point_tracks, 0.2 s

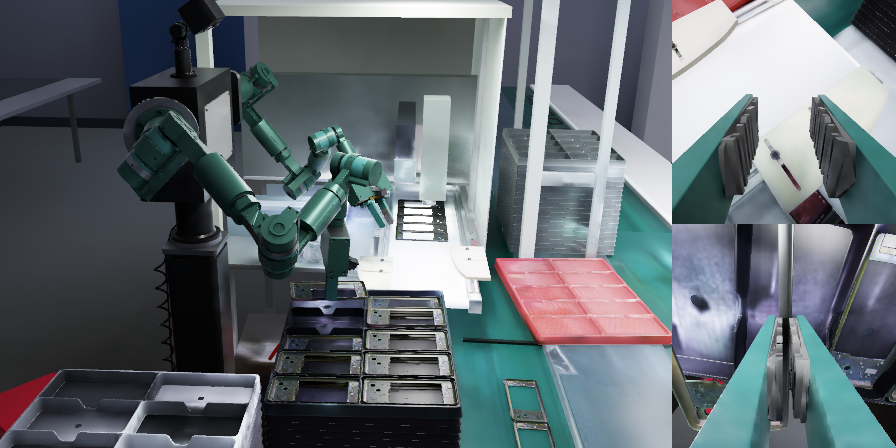R -11 153 1585, -6 93 37, 11 37 -92, 5. L 143 -9 2071, 47 87 -15, -69 25 -68, 30. Camera 961, 0 -94 -34
0: (334.5, 243.4, 1.541)
1: (330.5, 290.5, 1.597)
2: (331.7, 295.8, 1.574)
10: (365.8, 185.2, 2.089)
11: (379.9, 223.1, 2.054)
12: (391.1, 218.8, 2.088)

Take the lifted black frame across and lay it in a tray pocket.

0: (328.9, 254.6, 1.518)
1: (325.2, 302.5, 1.572)
2: (324.7, 306.9, 1.553)
10: (368.9, 188.5, 2.135)
11: (386.6, 224.8, 2.108)
12: (394.9, 219.9, 2.147)
